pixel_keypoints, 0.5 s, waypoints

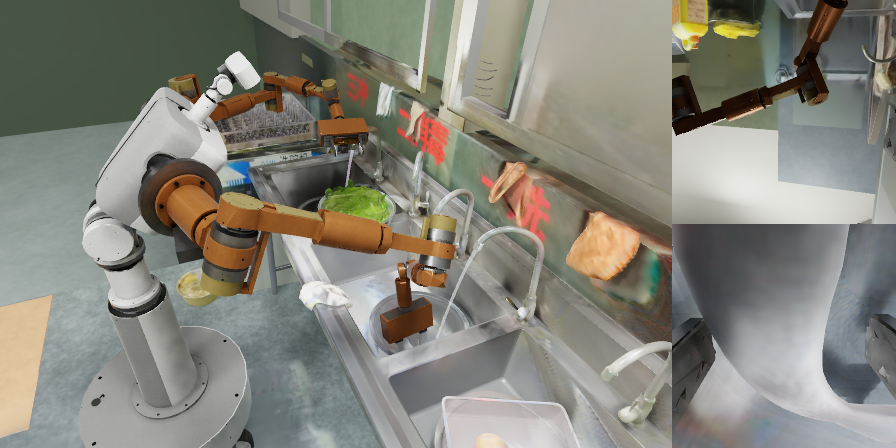R 232 390 1267, 16 91 39, 91 -29 30, 51. L 39 -226 1251, 16 71 -68, 99 -10 14, 76. Camera 836, 0 -83 -56

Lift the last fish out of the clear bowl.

R570639500566692502582680500 L506360502527390502499393503
